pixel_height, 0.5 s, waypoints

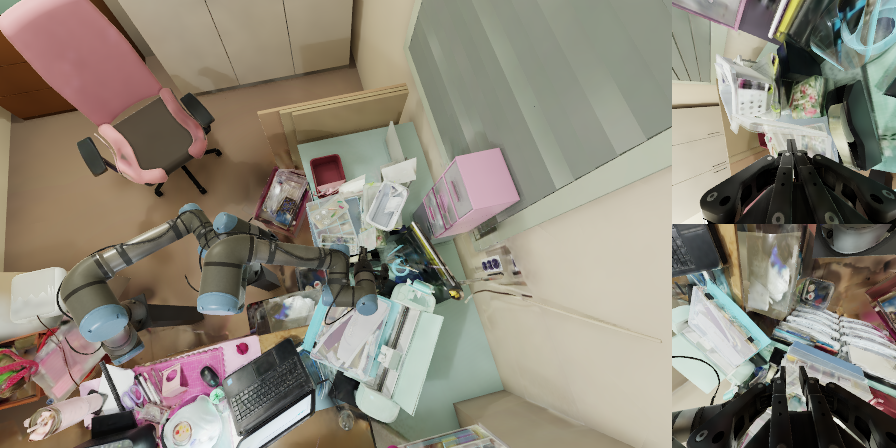R -212 1320 265, 56 81 -15, -37 41 84, 23. L 116 1318 265, 3 64 77, -3 77 -64, 0. Camera 1547, 0 96 27, 100 -1 0

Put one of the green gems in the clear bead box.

R244251293465442513499 L362249229500500500499
